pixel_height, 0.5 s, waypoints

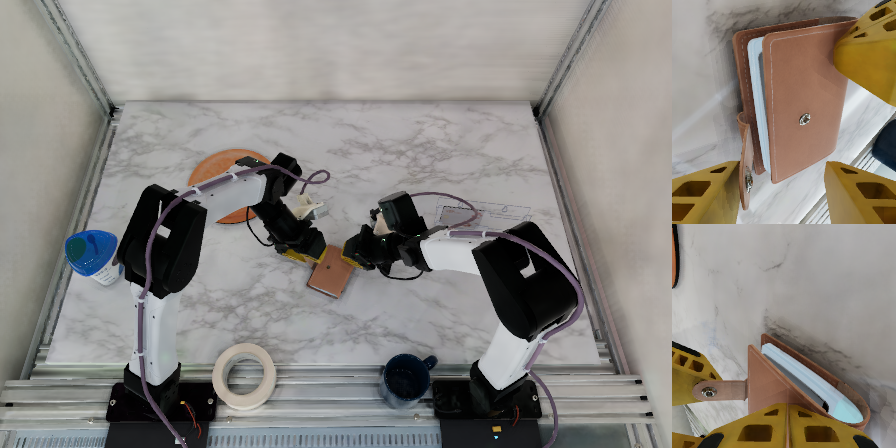R 32 912 457, -70 69 20, 66 73 -18, 0. L -40 896 440, 53 78 -33, 70 -62 -34, 40. Camera 944, 1 86 51, 100 -1 0

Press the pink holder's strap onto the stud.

R349262019495502495500 L322258061503499495499
